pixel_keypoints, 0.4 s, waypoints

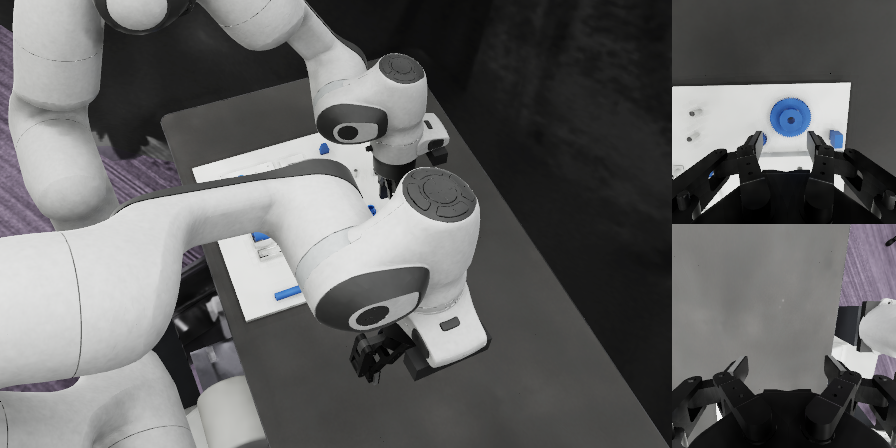R 87 174 907, -2 62 79, -91 32 -27, 85. L 103 -39 1350, 2 60 80, 34 75 -57, 50. Camera 1140, 0 -59 -80

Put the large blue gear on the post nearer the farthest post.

L566418508570502507554458509
